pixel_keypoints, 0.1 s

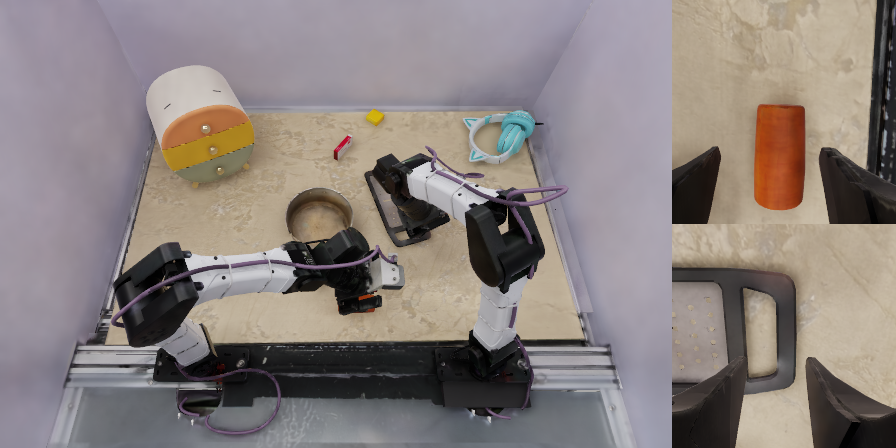R 201 8 1027, 48 29 83, 28 85 -45, 38. L 63 154 925, 66 34 67, 2 88 -47, 64. Camera 974, 0 -47 -88

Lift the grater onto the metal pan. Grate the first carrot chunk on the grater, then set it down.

R563491520577500516584526519 L493591523528634524526585519
